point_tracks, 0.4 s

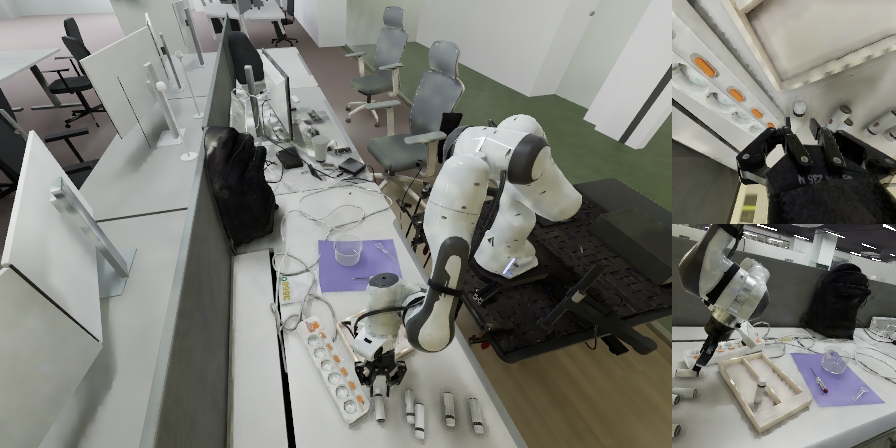R 118 457 807, 1 95 32, 100 -1 0, 41. Camera 931, -1 -73 -68
0: (380.9, 355.5, 0.769)
1: (368.0, 391.0, 0.807)
2: (390.1, 390.8, 0.807)

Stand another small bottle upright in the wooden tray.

0: (380.2, 359.2, 0.788)
1: (367.6, 393.7, 0.826)
2: (389.1, 393.5, 0.826)
